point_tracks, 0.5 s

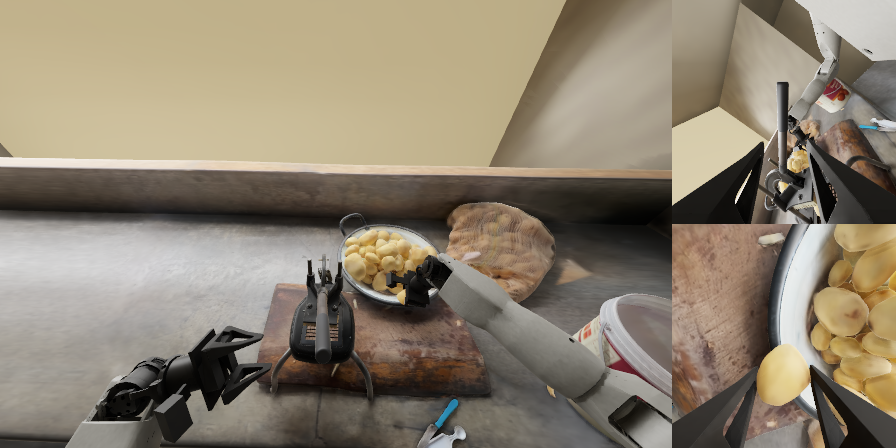R 250 256 765, -17 62 76, 17 -74 65, 59. L -130 222 372, 97 -26 0, 26 96 8, 51. Base. Camera 810, 1 -79 -62
0: (423.0, 282.1, 0.673)
1: (407.3, 307.5, 0.739)
2: (406.4, 286.1, 0.790)
10: (192.5, 371.7, 0.371)
11: (266.2, 372.1, 0.375)
12: (254.4, 334.4, 0.369)
base: (0.000, 0.000, 0.000)

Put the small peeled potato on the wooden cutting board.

0: (421.7, 295.9, 0.638)
1: (400.7, 316.4, 0.710)
2: (400.7, 301.7, 0.743)
10: (192.5, 371.7, 0.371)
11: (266.3, 372.5, 0.375)
12: (254.3, 334.0, 0.369)
base: (0.000, 0.000, -0.001)
